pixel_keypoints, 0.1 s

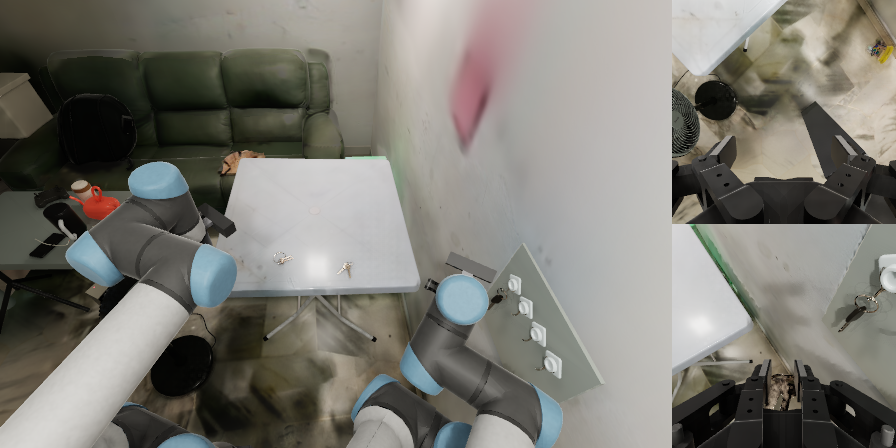R 281 173 753, 30 20 93, 85 39 -36, 21. L -285 126 704, -1 68 73, 79 46 -41, 85. Camera 975, 1 -68 -73

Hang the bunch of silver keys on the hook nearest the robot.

R624614487618611482626618491
